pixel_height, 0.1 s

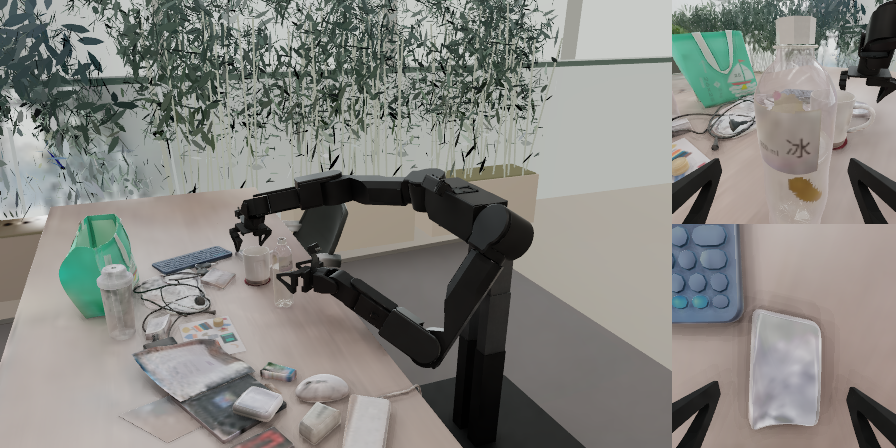R -320 838 2059, -16 96 21, 79 1 61, 95. L -140 762 1669, -86 2 51, 51 2 86, 98. Base. Camera 887, 0 34 94, 100 0 0

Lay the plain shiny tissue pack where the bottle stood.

R249250029500500499501 L300275126500498500502 B500500500
